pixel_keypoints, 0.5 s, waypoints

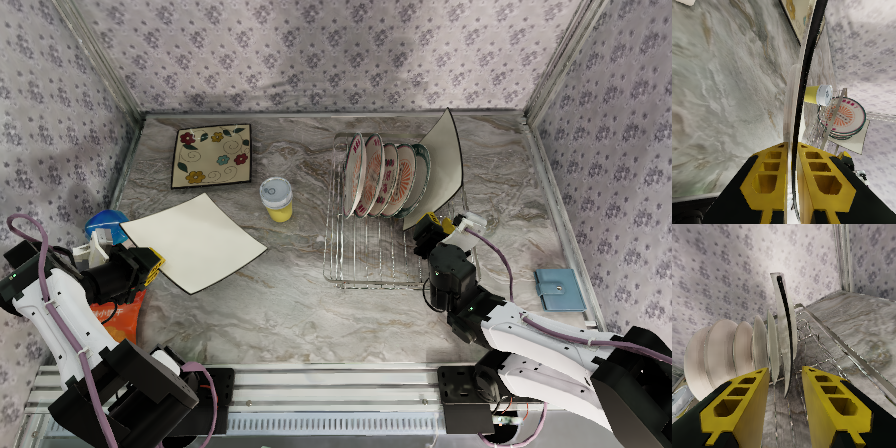R 209 -7 804, 8 -75 66, 90 34 28, 31. L -339 72 746, 45 -23 87, 47 -77 -44, 4. Camera 852, -1 -50 -87

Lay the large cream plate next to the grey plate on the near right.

R608568502591489501614503502 L275599578336553549335561549
